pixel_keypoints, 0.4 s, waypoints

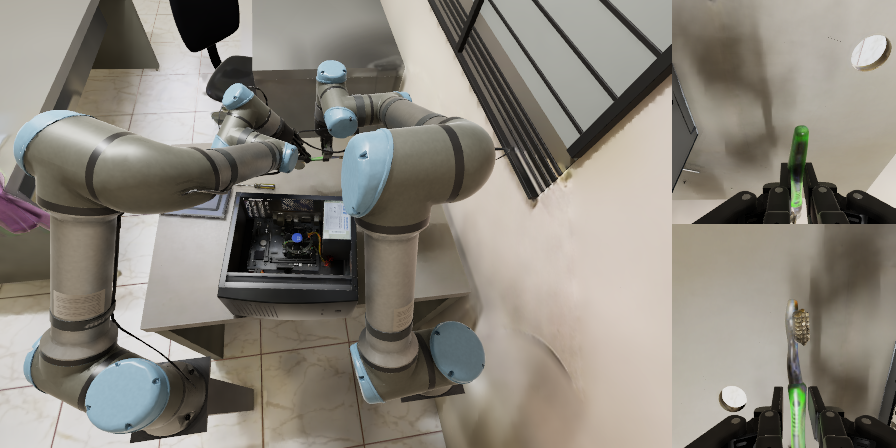R -35 -231 1068, -6 50 87, 13 86 -49, 24. L -97 -221 1065, 52 35 78, -13 -87 48, 13. Camera 980, 6 -49 -87

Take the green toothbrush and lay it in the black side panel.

R491349479489385479490396483 L448371499471398496472405502
